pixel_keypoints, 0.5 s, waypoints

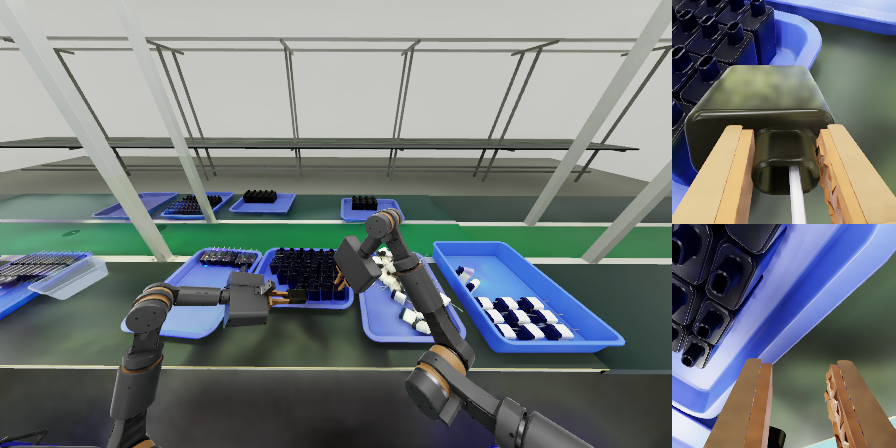R 11 191 598, -43 73 53, 47 68 -56, 16. L -153 216 550, 78 24 57, 39 52 -76, 17. Base. Camera 613, 0 -85 -53

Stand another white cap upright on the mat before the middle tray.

R522551538511578559520591557 L400593461434618506432611480 B500500500
